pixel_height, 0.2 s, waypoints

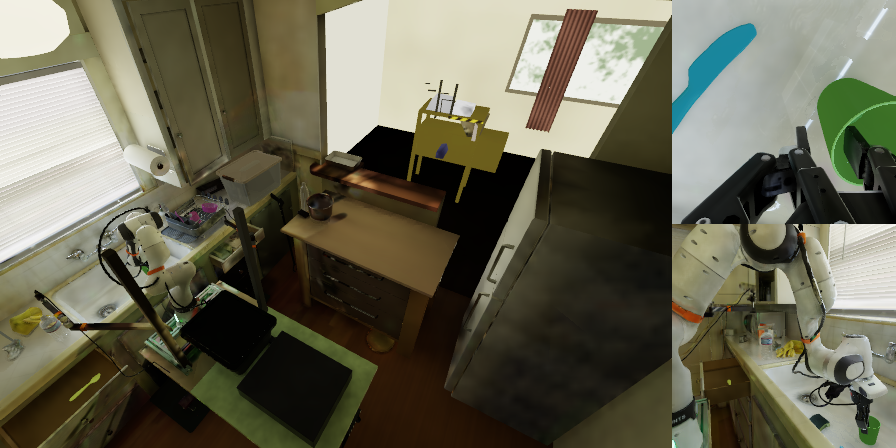R -1324 1671 1517, -12 98 16, -99 -12 -1, 32. Camera 1755, 0 64 76, 100 0 0

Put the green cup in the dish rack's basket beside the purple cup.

R152266071502500501499
